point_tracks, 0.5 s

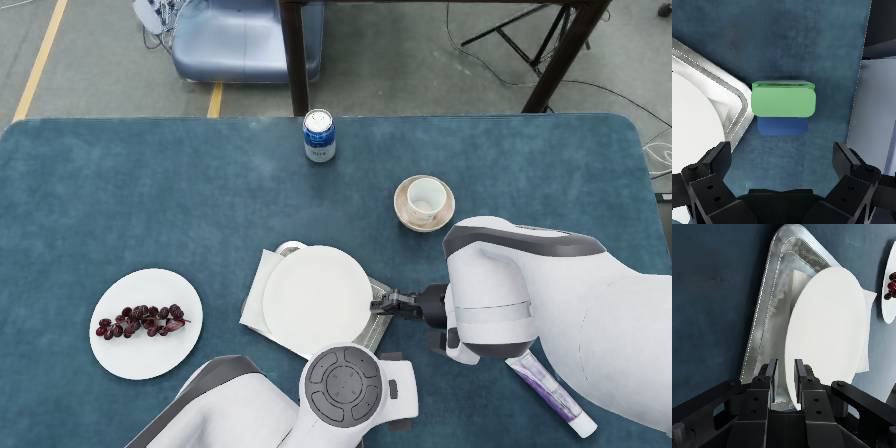R 86 153 845, -71 15 69, -68 -39 -62, 16. L 10 269 706, 1 39 92, 8 92 -39, 85. Camera 882, -1 -38 -92
0: (439.7, 306.2, 0.763)
1: (388.7, 310.5, 0.856)
2: (376.7, 305.1, 0.834)
10: (342.9, 396.3, 0.596)
11: (345.4, 437.8, 0.685)
12: (339.6, 364.5, 0.726)

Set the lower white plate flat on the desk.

0: (424.9, 304.7, 0.773)
1: (376.4, 308.9, 0.867)
2: (364.0, 303.5, 0.845)
10: (342.9, 396.3, 0.595)
11: (345.4, 437.8, 0.685)
12: (339.5, 364.5, 0.726)
